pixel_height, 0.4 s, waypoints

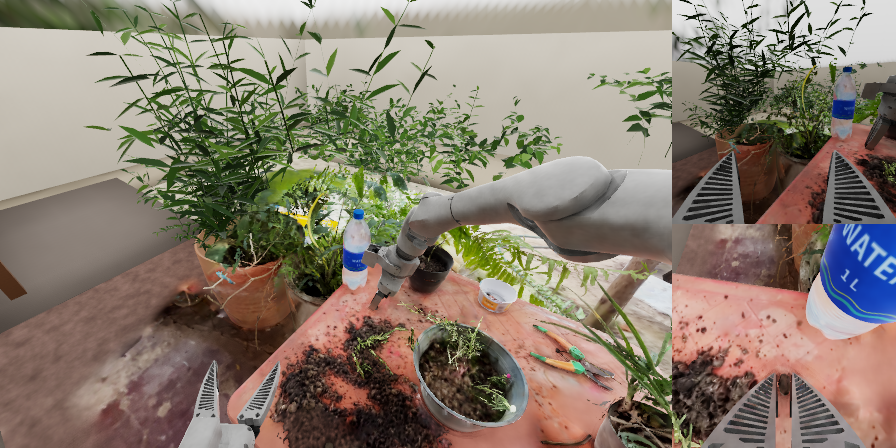R 119 668 579, -25 96 13, 46 0 89, 16. L -184 548 309, 0 14 99, 100 0 0, 119. Base. Camera 685, 0 54 84, 100 0 0

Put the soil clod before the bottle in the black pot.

R374304017500500500492 L246368136498500500500 B500500500
